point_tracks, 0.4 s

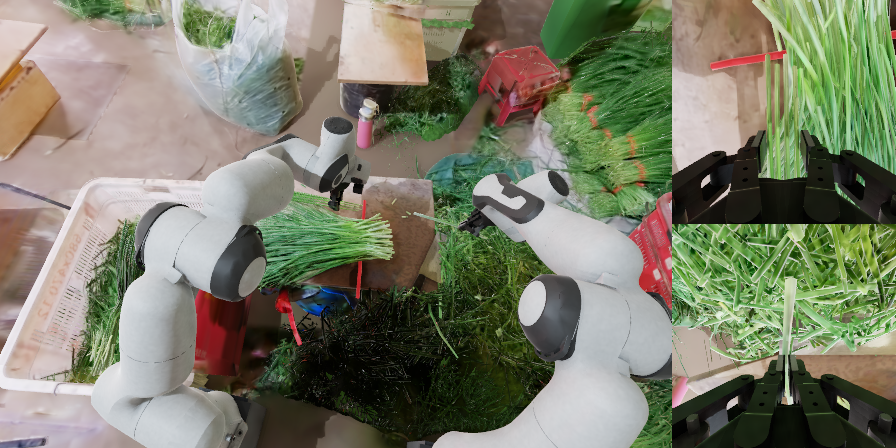R 394 4 1165, -36 30 88, -46 76 -45, 4. L 5 -70 1177, 0 49 87, -25 84 -48, 32. Camera 1130, -1 -50 -86
0: (493.6, 212.5, 1.059)
1: (466.4, 222.4, 1.171)
2: (464.0, 228.3, 1.160)
10: (337.9, 178.1, 1.073)
11: (335.6, 208.2, 1.165)
12: (339.7, 194.6, 1.190)

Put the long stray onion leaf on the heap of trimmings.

0: (511.3, 223.9, 1.035)
1: (482.5, 232.6, 1.147)
2: (480.4, 237.9, 1.139)
10: (340.1, 188.1, 1.056)
11: (338.6, 218.1, 1.147)
12: (341.8, 204.0, 1.172)
